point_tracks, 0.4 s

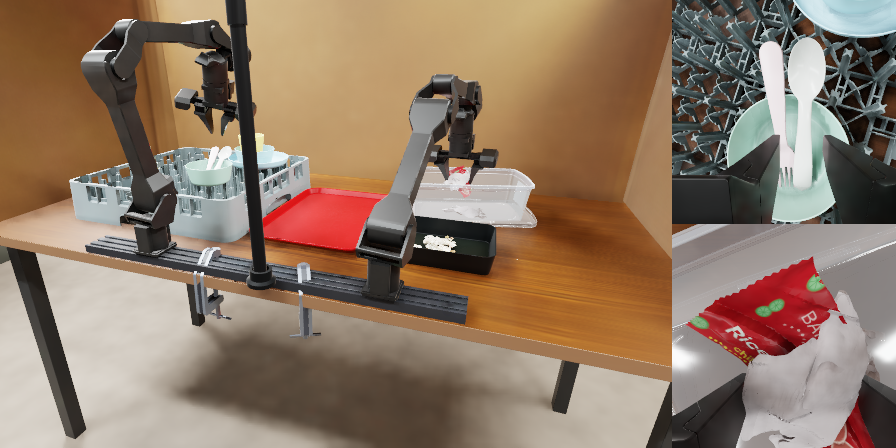R 335 -120 1149, 12 82 56, 90 16 -41, 53. L -305 -240 1076, -17 68 71, 98 20 4, 23. Camera 404, 0 -93 -37
0: (460.7, 139.3, 1.081)
1: (445.1, 178.7, 1.164)
2: (472.4, 181.7, 1.133)
10: (215.5, 87.7, 0.991)
11: (225.6, 132.3, 1.077)
12: (208.8, 128.8, 1.075)

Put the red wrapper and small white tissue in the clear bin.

0: (471.3, 152.6, 1.091)
1: (456.3, 191.7, 1.170)
2: (482.3, 193.9, 1.143)
10: (215.5, 87.6, 0.991)
11: (225.8, 132.2, 1.077)
12: (208.7, 128.7, 1.075)
